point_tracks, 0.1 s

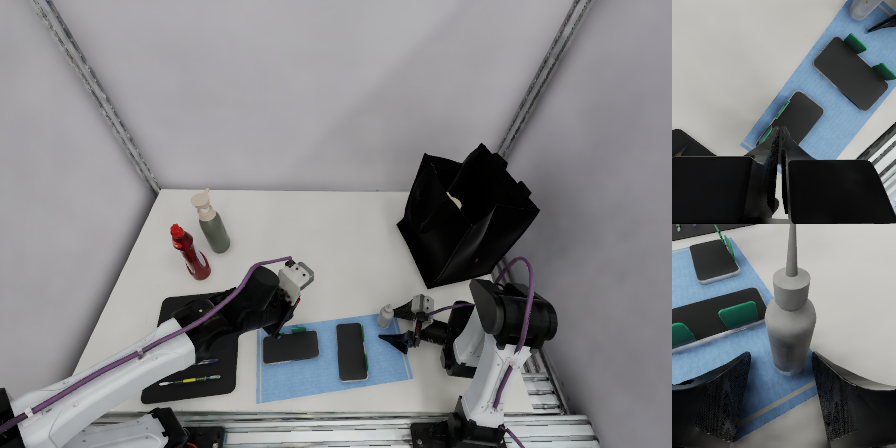R 133 266 838, -95 -20 25, 31 -72 61, 64. L -105 203 717, 47 5 88, 72 55 -42, 0. Camera 842, 2 -62 -79
0: (432.4, 337.4, 0.808)
1: (382.6, 339.2, 0.812)
2: (389.5, 310.2, 0.864)
10: (252.3, 325.6, 0.612)
11: (292.6, 316.4, 0.713)
12: (286.8, 310.5, 0.721)

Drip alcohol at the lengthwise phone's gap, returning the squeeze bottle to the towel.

0: (430.7, 333.6, 0.813)
1: (381.1, 334.9, 0.819)
2: (388.5, 306.2, 0.869)
